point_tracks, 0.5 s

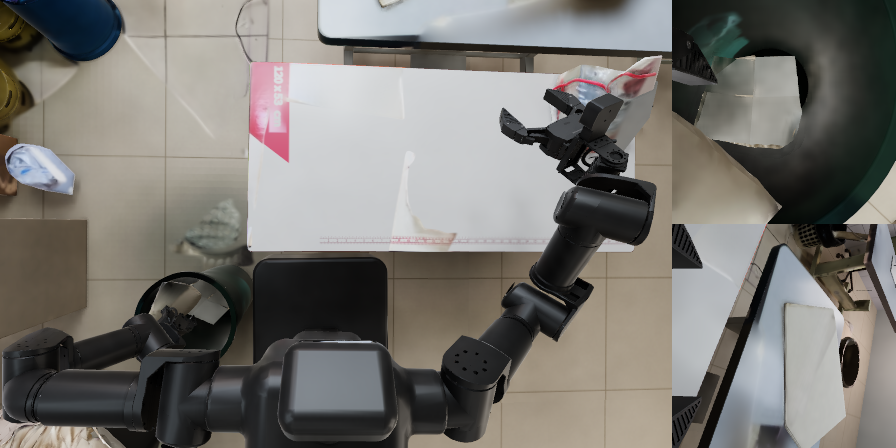R 420 -286 779, -35 -74 58, 92 -40 5, 108. L -531 305 1176, -18 -5 98, -70 -70 -16, 64. Camera 1754, 6 0 -100
0: (556.9, 129.4, 0.709)
1: (494.0, 110.0, 0.775)
2: (543.6, 88.9, 0.782)
10: (173.0, 323.6, 1.058)
11: (173.7, 303.9, 1.169)
12: (192.5, 319.8, 1.183)

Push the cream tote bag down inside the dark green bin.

10: (172.3, 310.9, 1.108)
11: (172.9, 293.6, 1.219)
12: (190.4, 309.5, 1.232)
